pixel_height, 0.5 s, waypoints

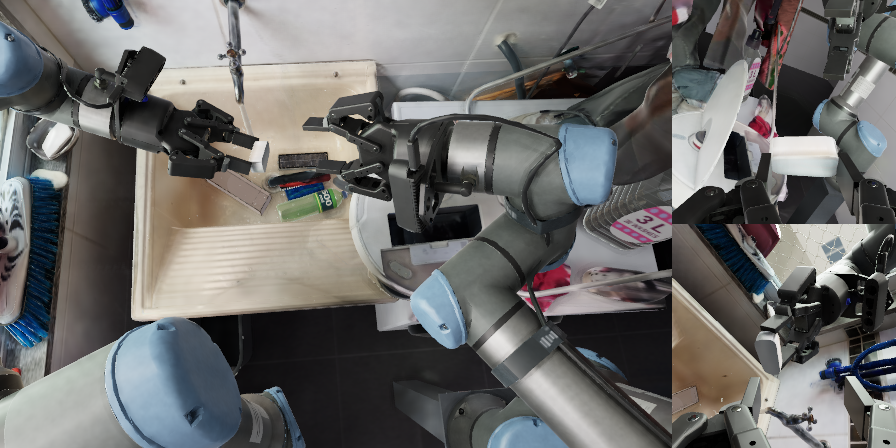R -3 511 249, -87 42 25, -25 -82 51, 59. L -103 581 267, 95 24 -21, -10 -41 -91, 47. Camera 980, 4 96 27, 100 -4 0

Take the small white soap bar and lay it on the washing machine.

R318146469500500500499 L263142441485490488460
